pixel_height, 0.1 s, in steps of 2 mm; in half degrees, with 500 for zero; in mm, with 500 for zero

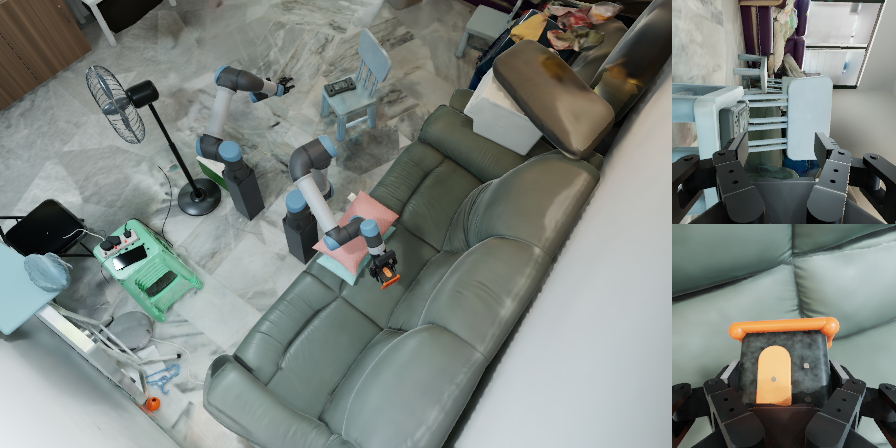R 228 2013 747, 32 81 -50, -84 0 -54, 74. L -308 2342 2264, 89 0 45, 0 -100 0, 59. Camera 2771, 0 89 45, 100 0 0

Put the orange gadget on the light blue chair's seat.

R401253378500475500460 L292083214500500500501
